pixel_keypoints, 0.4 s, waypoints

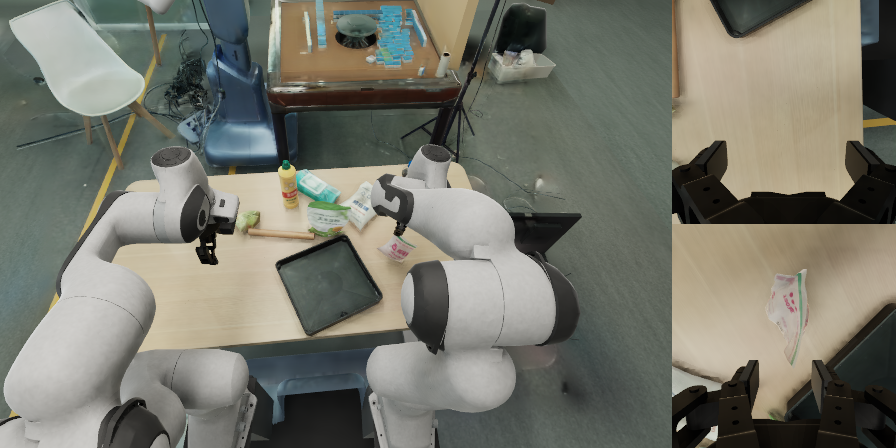R 198 7 1093, -9 52 85, -40 76 -51, 39. L -308 58 923, -2 56 83, -1 83 -56, 85. Camera 1111, 2 -56 -83

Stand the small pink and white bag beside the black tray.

R605496480586497493579541474
